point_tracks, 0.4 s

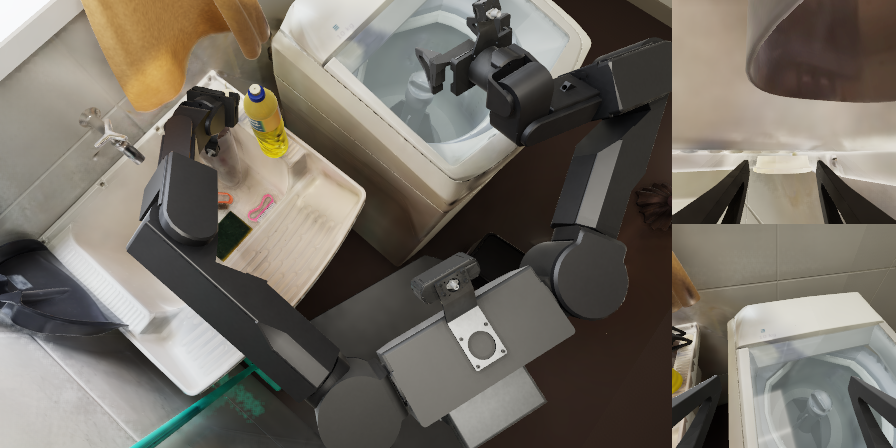R 180 -303 689, -48 -68 56, 85 -53 9, 99. L -252 -290 964, 14 -55 82, -98 -18 5, 51. Base. Camera 1127, 0 -25 -97
0: (497.3, 74.0, 0.623)
1: (416.1, 56.7, 0.684)
2: (476.0, 21.2, 0.695)
10: (205.0, 114.4, 0.865)
11: (210.7, 94.2, 0.965)
12: (241.0, 99.5, 0.962)
base: (0.000, 0.000, 0.000)

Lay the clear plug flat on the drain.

0: (497.3, 74.1, 0.623)
1: (416.1, 56.7, 0.684)
2: (476.1, 21.2, 0.695)
10: (204.5, 114.8, 0.865)
11: (212.5, 94.9, 0.966)
12: (238.1, 99.4, 0.963)
